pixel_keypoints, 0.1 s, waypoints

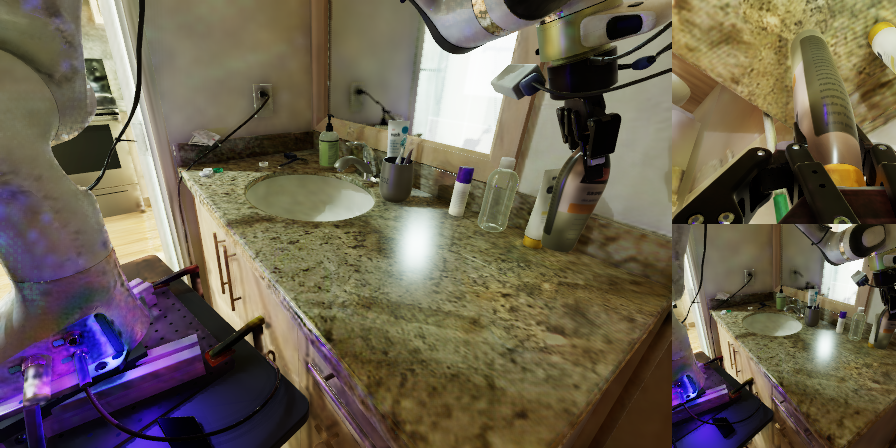R 382 -84 483, 34 87 35, 24 -44 86, 35. Camera 327, 2 -90 -45

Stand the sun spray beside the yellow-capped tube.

R779315549782429594772424530
